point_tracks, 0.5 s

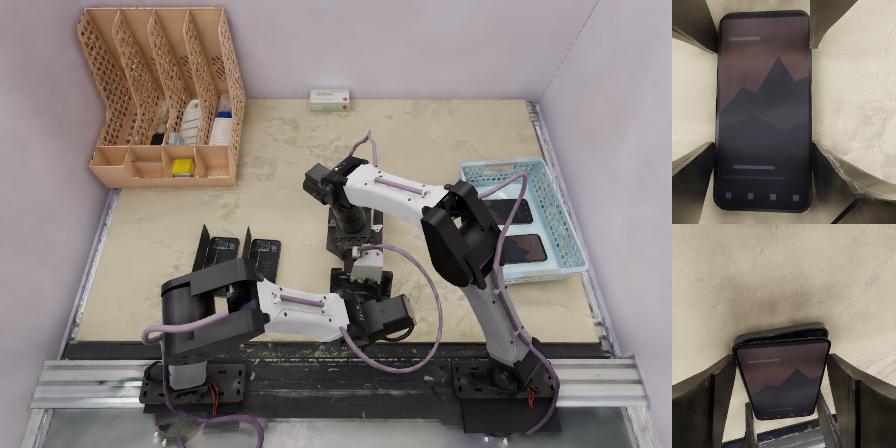R 52 67 920, 21 43 88, 98 -3 -22, 69. L 50 144 880, 4 -41 91, 100 5 -2, 70. Camera 859, 1 -48 -88
0: (349.5, 231.3, 0.815)
1: (339.8, 253.4, 0.930)
2: (378.4, 252.8, 0.910)
10: (359.2, 324.7, 0.771)
11: (379.2, 290.8, 0.879)
12: (338.2, 288.6, 0.881)

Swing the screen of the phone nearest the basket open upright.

0: (333.6, 237.6, 0.816)
1: (342.0, 255.1, 0.934)
2: (375.6, 250.3, 0.897)
10: (353.9, 330.0, 0.779)
11: (363.6, 300.8, 0.893)
12: (341.9, 298.2, 0.892)
